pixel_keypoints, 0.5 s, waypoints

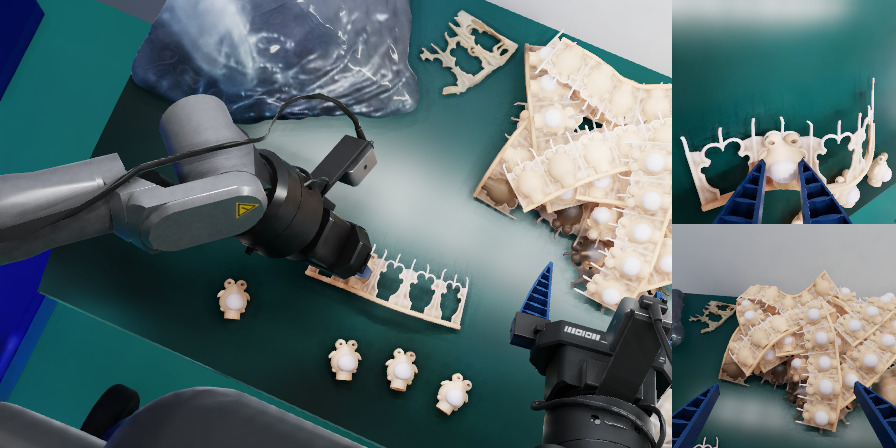R 253 63 886, 22 -70 68, 96 27 -3, 101. L 22 51 1046, 47 33 82, 77 29 -57, 22. Camera 1073, 0 -16 -99

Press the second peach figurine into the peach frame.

L464516497525571504511563492
